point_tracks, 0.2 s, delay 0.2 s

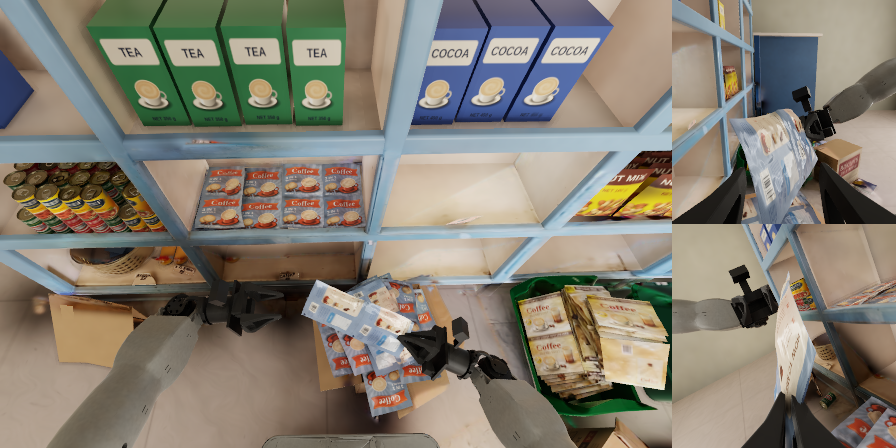R 150 253 741, -92 -39 2, 23 -50 83, 4. L -125 172 701, 99 -10 -13, 1 83 -56, 45. Base. Camera 833, 2 -56 -83
0: (452.9, 358.8, 0.739)
1: (402.9, 341.4, 0.732)
2: (403.6, 333.1, 0.751)
10: (223.3, 309.1, 0.716)
11: (275.4, 320.7, 0.683)
12: (278.2, 291.0, 0.719)
base: (0.000, 0.000, 0.000)

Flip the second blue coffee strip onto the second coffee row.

0: (455.2, 322.2, 0.722)
1: (400.7, 320.0, 0.714)
2: (400.3, 311.4, 0.727)
10: (223.2, 309.0, 0.716)
11: (275.3, 320.9, 0.683)
12: (278.2, 290.8, 0.719)
